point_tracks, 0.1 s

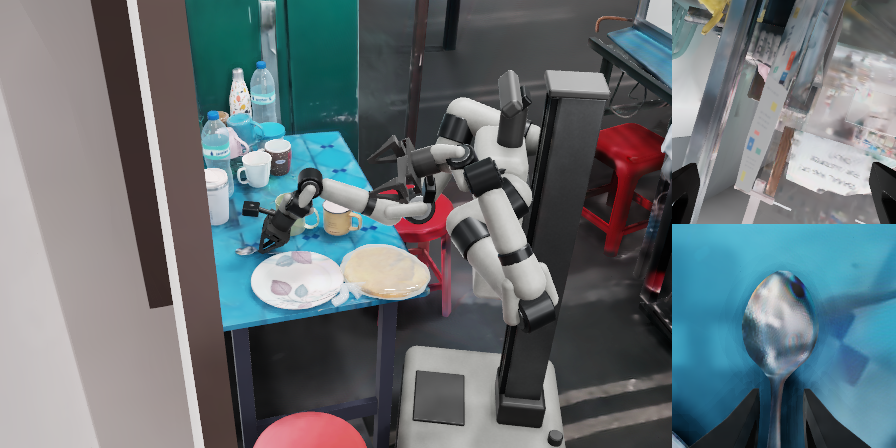R -195 62 1995, -54 69 48, 1 -57 82, 22. L 79 -97 1538, -91 25 32, 0 80 -61, 89. Camera 1199, 0 -83 -56
0: (286.0, 216.2, 1.937)
1: (262.3, 251.9, 1.977)
2: (263.8, 242.6, 2.012)
10: (429.6, 160.9, 1.499)
11: (375.0, 197.4, 1.505)
12: (373.3, 157.3, 1.571)

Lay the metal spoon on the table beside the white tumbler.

0: (285.6, 217.6, 1.939)
1: (262.0, 253.4, 1.978)
2: (263.3, 244.2, 2.013)
